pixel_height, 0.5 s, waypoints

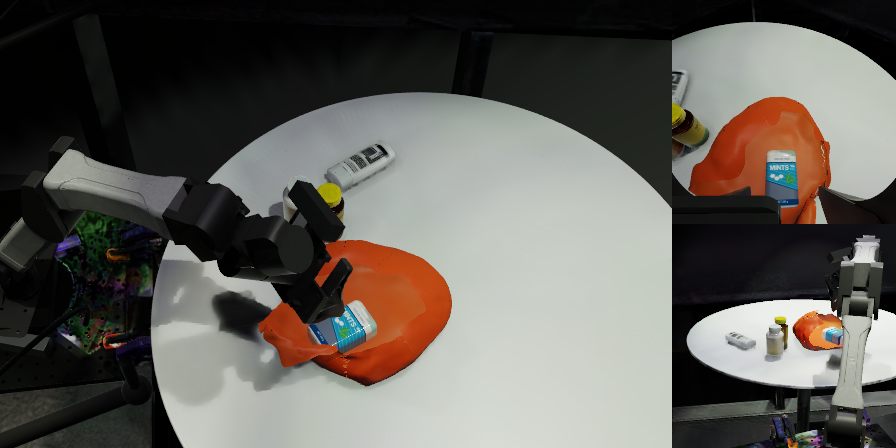R -9 1029 624, 70 65 30, 49 -13 -86, 74. Camera 1172, 1 81 59, 100 -1 0

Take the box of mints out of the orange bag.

R324305127494500503500
